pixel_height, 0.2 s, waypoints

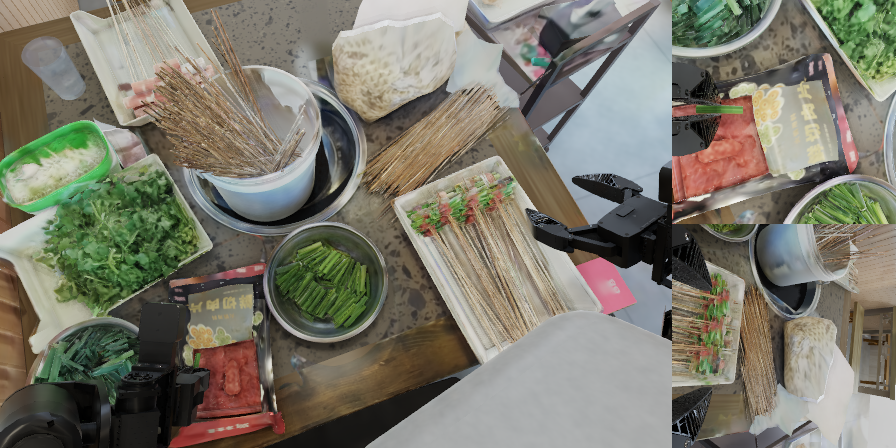R 319 641 318, -45 58 68, 84 1 54, 92. L -229 788 70, -4 95 32, 100 6 -7, 7. Camera 875, 0 92 38, 100 0 0

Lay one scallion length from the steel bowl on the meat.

L198374070499500499497
